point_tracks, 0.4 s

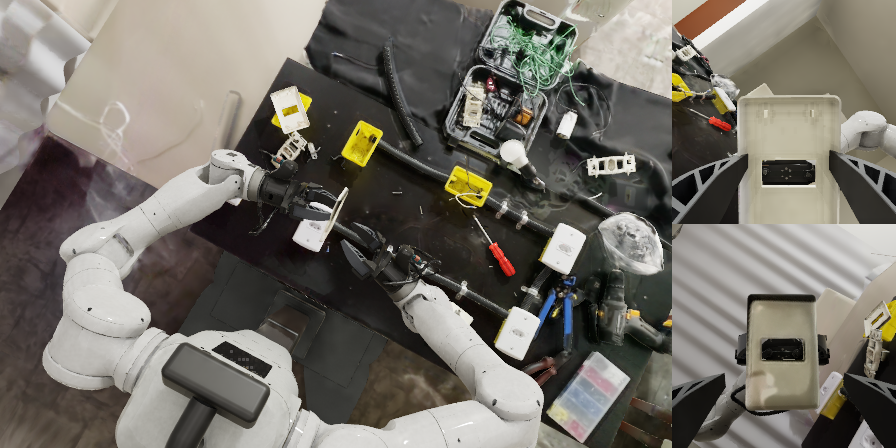R 29 29 966, -70 -70 -12, 26 -41 87, 89. L -8 -31 948, 94 31 -13, -26 41 -88, 72. Camera 1150, 0 -11 -99
0: (385.6, 273.4, 0.980)
1: (342.8, 248.0, 0.919)
2: (354.3, 226.9, 1.014)
10: (282.3, 193.5, 0.964)
11: (326.5, 218.2, 0.908)
12: (337.6, 202.4, 0.989)

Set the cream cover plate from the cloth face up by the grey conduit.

0: (373.9, 260.0, 0.975)
1: (328.9, 235.0, 0.914)
2: (341.4, 214.8, 1.010)
10: (282.3, 193.5, 0.964)
11: (329.0, 214.6, 0.926)
12: (335.3, 205.7, 0.971)
